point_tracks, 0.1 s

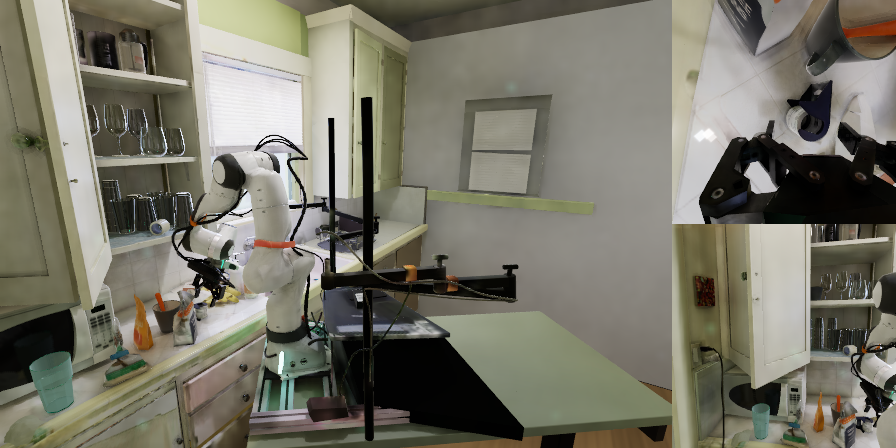R -553 327 1416, -33 94 11, -88 -35 31, 84. Camera 715, 0 -97 -23
0: (212.6, 275.7, 1.403)
1: (213.6, 307.3, 1.400)
2: (194.9, 296.8, 1.432)

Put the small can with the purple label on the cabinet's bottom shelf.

0: (211.3, 280.3, 1.411)
1: (212.0, 311.8, 1.407)
2: (193.6, 301.0, 1.441)
